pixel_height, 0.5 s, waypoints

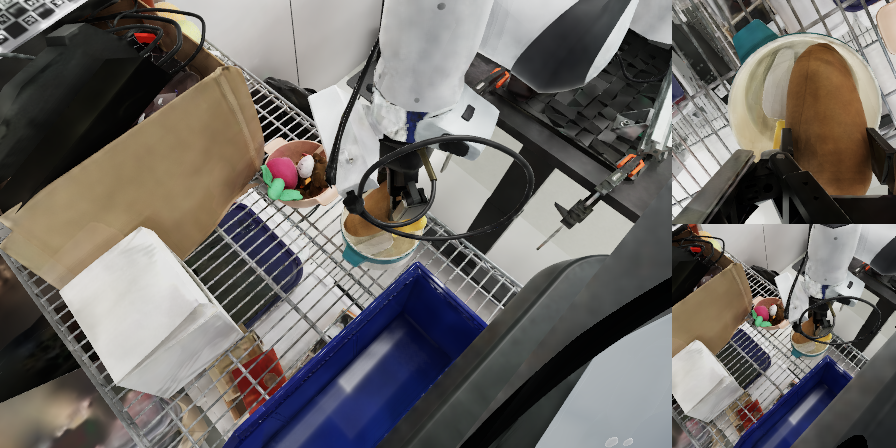R 76 518 304, -3 100 -4, -27 3 96, 54. Camera 611, 0 89 45, 100 0 0

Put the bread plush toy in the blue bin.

R407154195500501499460
